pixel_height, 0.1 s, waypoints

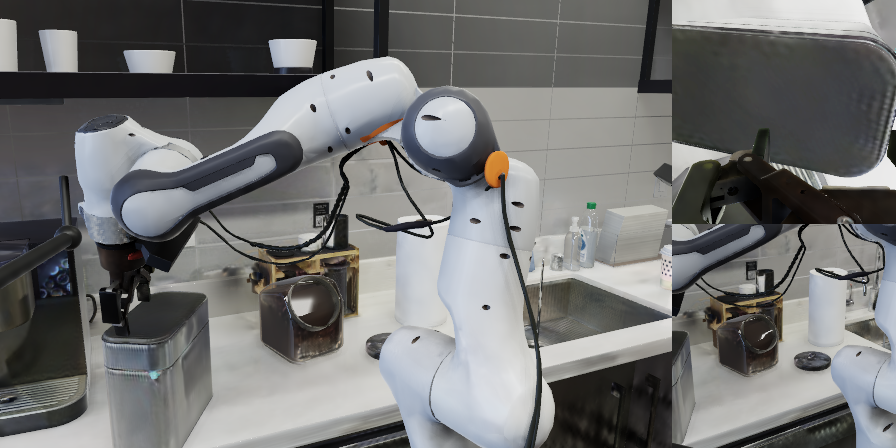R -340 376 894, -4 96 28, -8 28 -96, 83. Camera 617, 0 23 97, 100 0 0

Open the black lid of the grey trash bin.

R141316243501501497500
